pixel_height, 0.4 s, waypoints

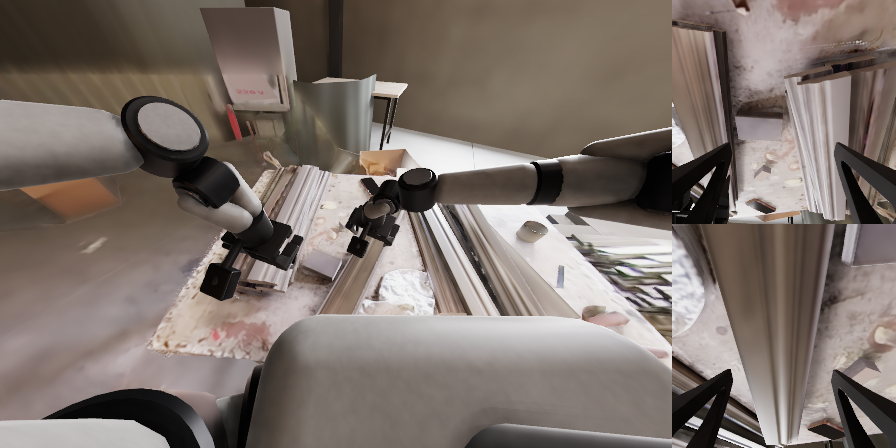R 104 424 358, 9 98 17, -87 -1 49, 85. L -129 326 223, 5 99 14, -93 -1 35, 89. Base. Camera 510, 0 72 70, 100 0 0

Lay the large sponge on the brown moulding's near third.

R372230116501500500501 L273257183500500500501 B500500500
